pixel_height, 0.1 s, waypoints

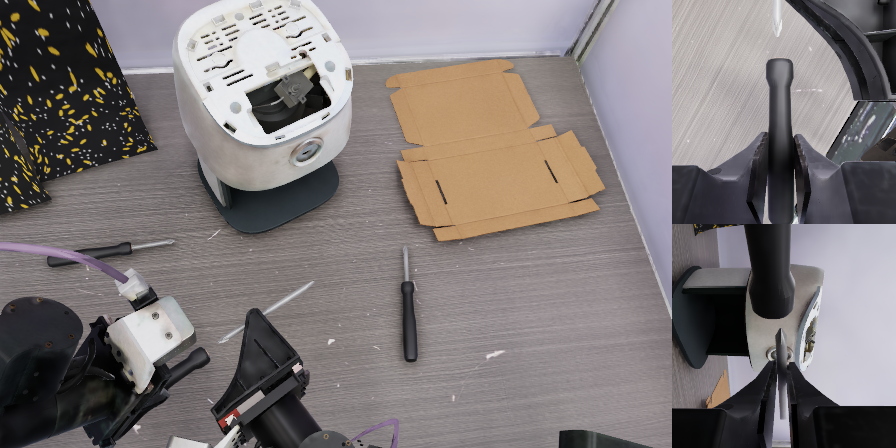R -47 658 229, -62 1 78, -1 -100 1, 6. L -138 653 163, 59 68 44, 60 0 -80, 19. Camera 866, 6 88 47, 100 -7 0

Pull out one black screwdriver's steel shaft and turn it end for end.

R244332205501499499494 L156384212501500499481
